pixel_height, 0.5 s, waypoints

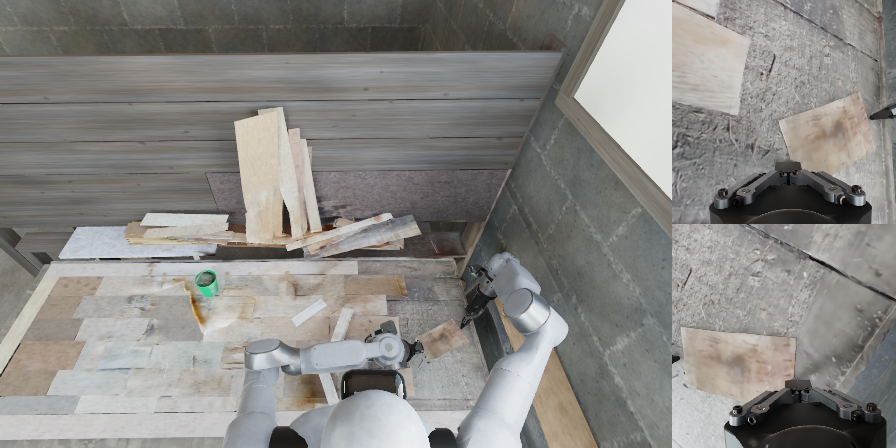R 466 1217 585, -28 92 -26, 81 38 45, 0. L 296 1218 498, 52 79 33, 81 -58 10, 0. Camera 1228, 0 74 67, 100 0 0

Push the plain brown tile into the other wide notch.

R463327005499500499500 L419352004500500500500
